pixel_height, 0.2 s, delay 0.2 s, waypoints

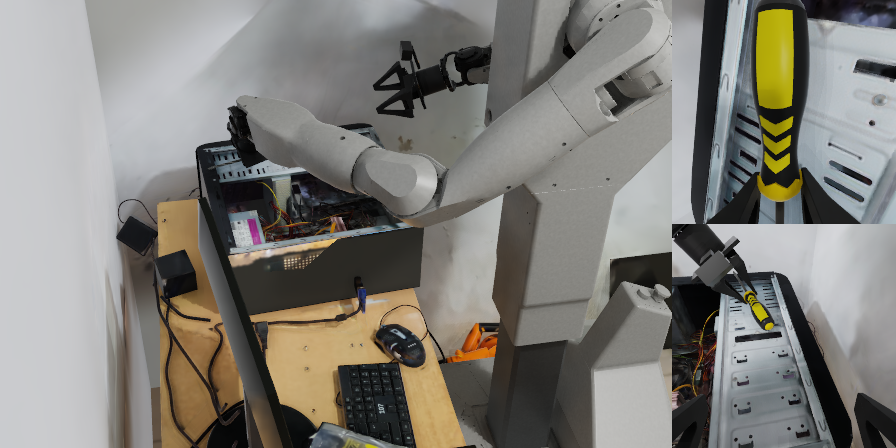R 97 1102 1856, -94 35 -4, -5 -1 100, 89. L -182 1201 1773, -4 83 56, 42 53 -74, 25. Camera 1378, 0 62 79, 100 0 0

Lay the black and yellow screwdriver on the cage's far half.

R380098276500500500499 L252158173500499501475
